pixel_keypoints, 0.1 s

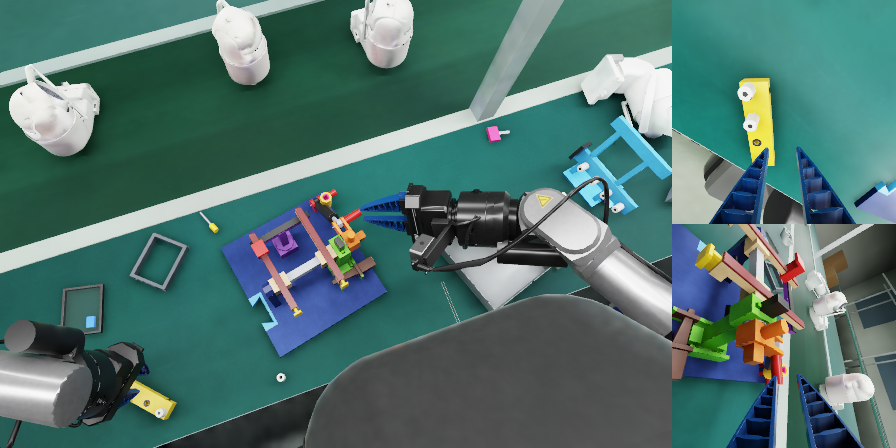R 58 -19 796, -91 -3 42, -28 -71 -65, 19. L -328 265 765, 3 31 95, 44 -86 27, 27. Camera 878, 0 -33 -94

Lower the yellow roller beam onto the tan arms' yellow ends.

R602486500536494498531473502 L260761499302741498289777498
